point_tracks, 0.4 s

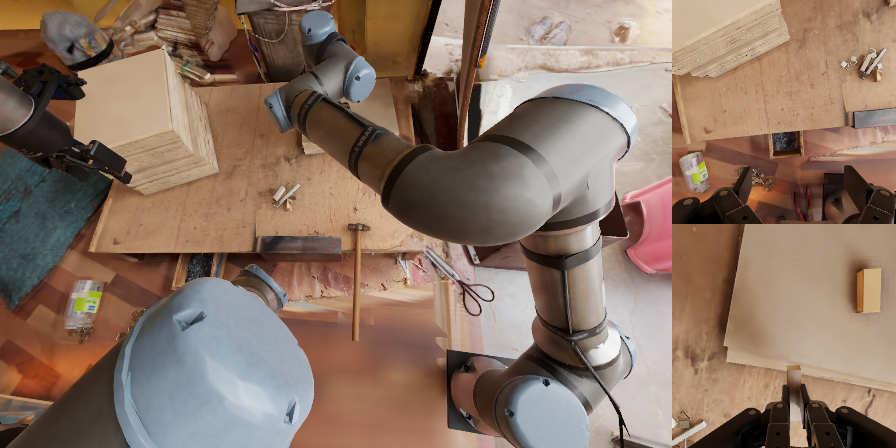R -19 -280 843, 7 37 93, 95 -30 5, 13. L -441 -87 539, 7 38 92, 99 8 -11, 88. Camera 767, -7 -37 -93
0: (325.8, 100.9, 0.732)
1: (324.7, 133.3, 0.843)
2: (335.0, 130.2, 0.844)
10: (44.6, 138.1, 0.428)
11: (134.0, 181.0, 0.533)
12: (84.0, 177.4, 0.545)

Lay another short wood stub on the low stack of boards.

0: (361.7, 88.3, 0.777)
1: (358.1, 120.2, 0.888)
2: (364.2, 118.4, 0.889)
10: (44.5, 137.9, 0.428)
11: (133.9, 180.9, 0.533)
12: (84.0, 177.3, 0.545)
